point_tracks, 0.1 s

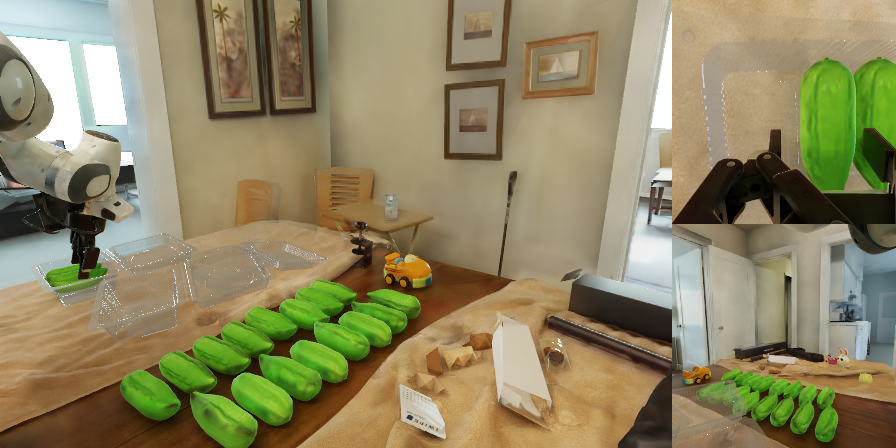R -623 108 1028, -36 87 35, -63 -50 60, 63. Camera 435, -2 -96 -27
0: (87.2, 225.7, 0.986)
1: (84.2, 278.4, 1.002)
2: (75.3, 259.2, 1.053)

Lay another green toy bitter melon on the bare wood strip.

0: (87.8, 235.6, 1.008)
1: (85.3, 286.8, 1.026)
2: (76.5, 267.2, 1.076)
